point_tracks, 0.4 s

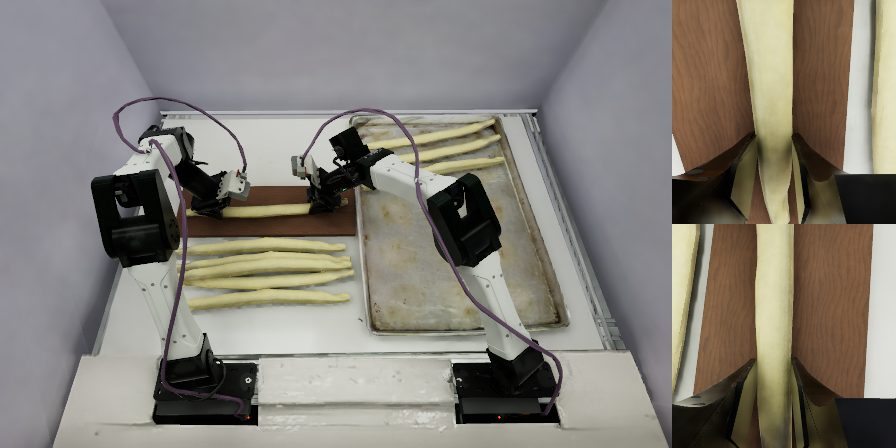R -65 -47 965, -81 35 46, -11 -87 47, 27. L -288 -36 964, 48 44 76, -3 87 -48, 28. Camera 859, 1 -50 -87
0: (349.7, 186.8, 0.909)
1: (311.1, 213.5, 0.954)
2: (309.7, 197.7, 0.976)
10: (185.4, 185.5, 0.873)
11: (220.6, 218.1, 0.952)
12: (224.0, 202.0, 0.975)

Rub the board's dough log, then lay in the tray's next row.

0: (348.1, 168.8, 0.939)
1: (309.5, 191.8, 0.985)
2: (308.4, 181.3, 0.999)
10: (188.2, 166.7, 0.896)
11: (222.9, 196.0, 0.984)
12: (224.9, 185.4, 0.998)
